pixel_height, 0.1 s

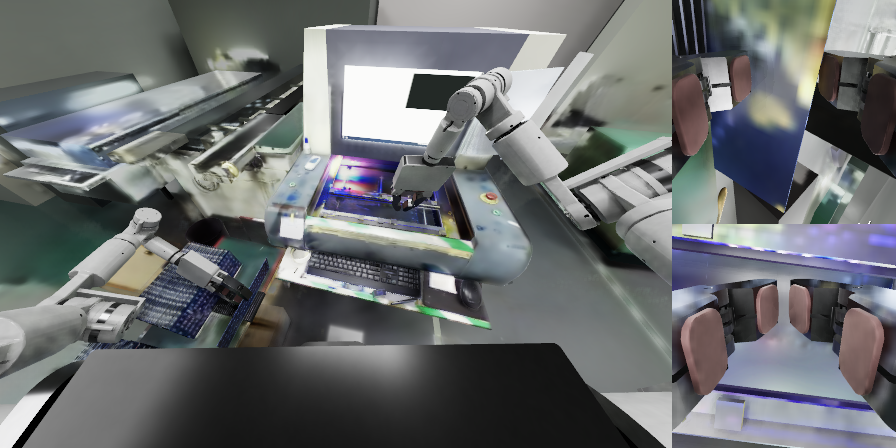R 285 549 596, 3 95 31, 99 1 -10, 22. L -379 811 302, 74 60 -29, 62 -78 -3, 64. Base. Camera 928, 1 74 67, 100 -1 0

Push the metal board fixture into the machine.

R401208370499501500499 L240296138500499500497 B500500499
